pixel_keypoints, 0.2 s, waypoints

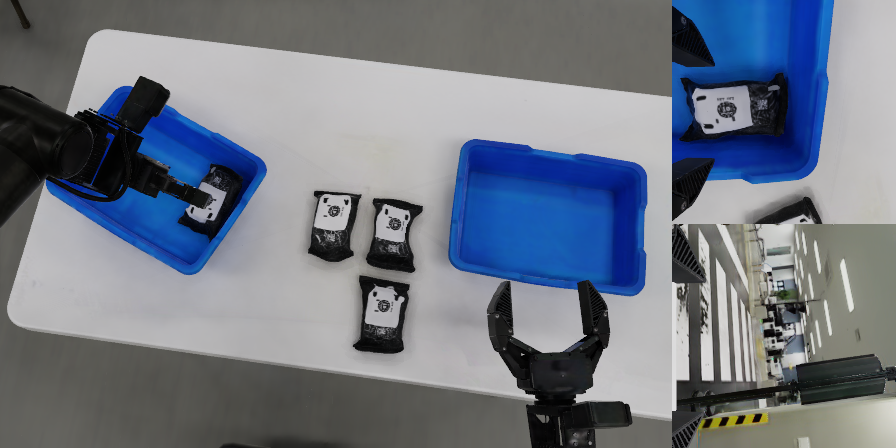R 274 60 862, -3 -97 22, 99 0 13, 103. L -245 -52 1090, 37 20 91, 82 37 -42, 80. Camera 1110, 0 -32 -95

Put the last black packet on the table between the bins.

L334437556396479553355450549
